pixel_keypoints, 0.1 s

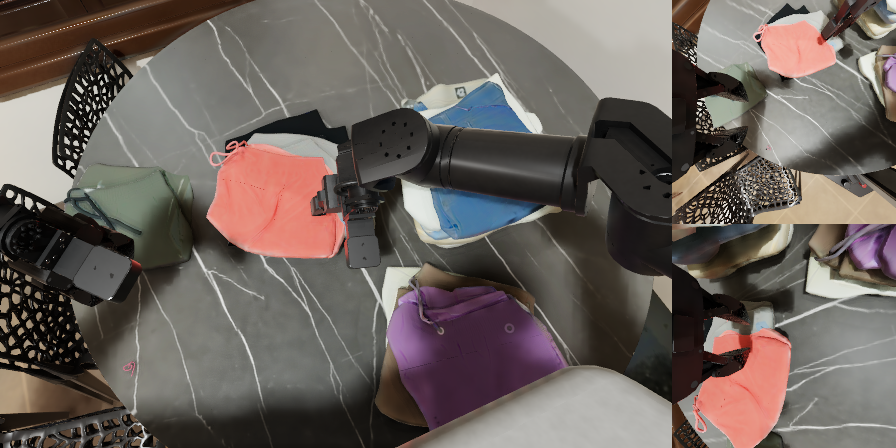R 0 -26 849, -14 18 97, -98 9 -16, 45. L -322 74 649, 4 33 94, -41 87 -28, 46. Camera 844, 0 -42 -91

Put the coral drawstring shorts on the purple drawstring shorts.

R510462507518481506482486505 L234542500272603501295547499
